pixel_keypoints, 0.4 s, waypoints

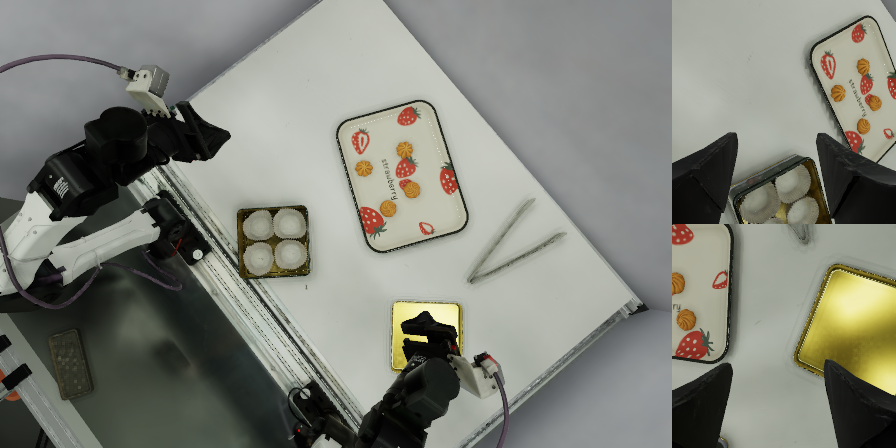R 186 206 718, 60 -39 70, 35 91 21, 66. L -235 -172 706, 49 -61 62, 85 18 -49, 54. Camera 957, 0 -8 -100

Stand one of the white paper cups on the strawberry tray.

R533690523552604531566653529 L335441586391411609370412596
